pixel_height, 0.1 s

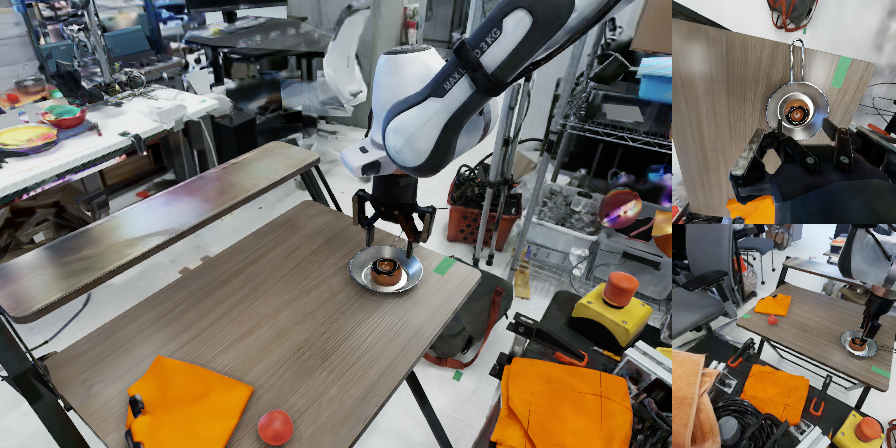R 97 492 646, 0 100 0, 90 0 -44, 72. Camera 562, 0 56 83, 100 0 0

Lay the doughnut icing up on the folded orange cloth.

R389249068500500500499
